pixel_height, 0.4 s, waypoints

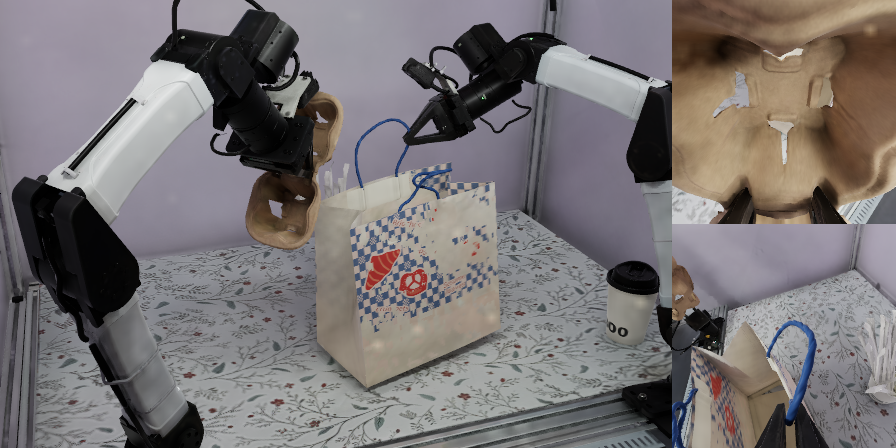R 124 375 1226, -85 47 -23, -14 22 97, 5. L -55 342 981, 33 71 62, 88 0 -48, 33. Camera 721, 0 40 92, 100 0 0

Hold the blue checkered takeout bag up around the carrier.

R407135357497486506495 L294168379500500500494
